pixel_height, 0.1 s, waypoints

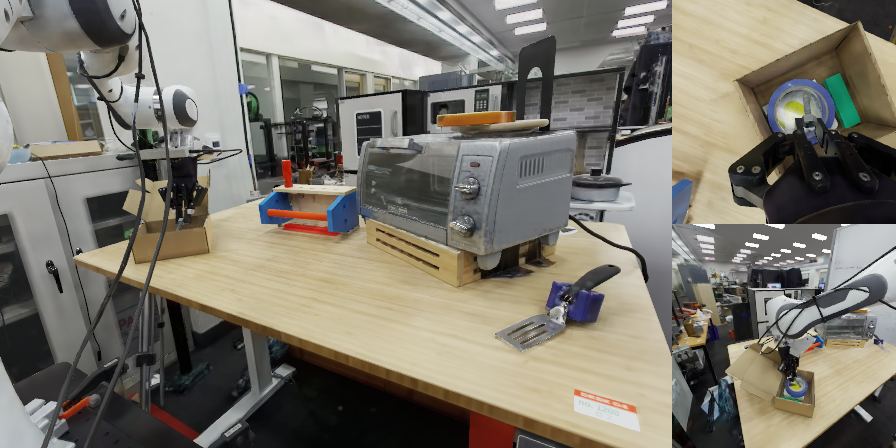R -427 224 908, -5 95 -29, -98 0 17, 18. Camera 299, -2 28 96, 100 7 0

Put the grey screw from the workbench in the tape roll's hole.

R185227053500500500482
